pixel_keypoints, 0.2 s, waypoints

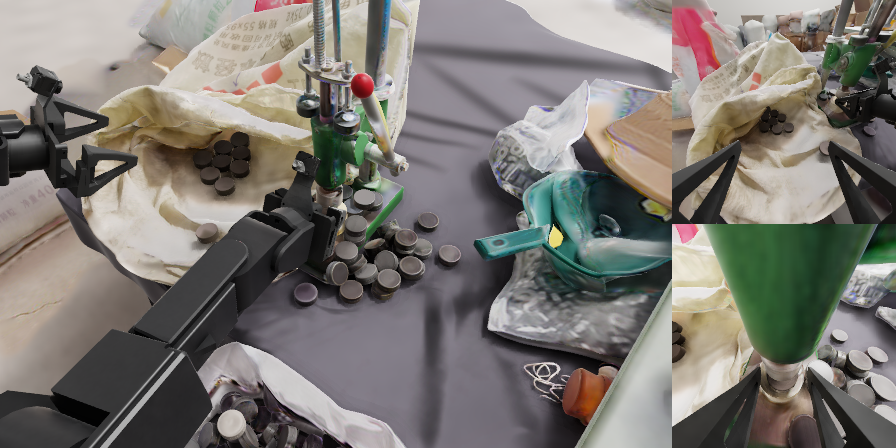R -16 -20 815, 44 -28 85, 87 36 -33, 51. L -304 -114 765, 75 -18 64, 59 61 -53, 99. Camera 665, 0 -67 -75

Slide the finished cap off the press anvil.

R445515501469467499506490503 L182389500296411502265344499
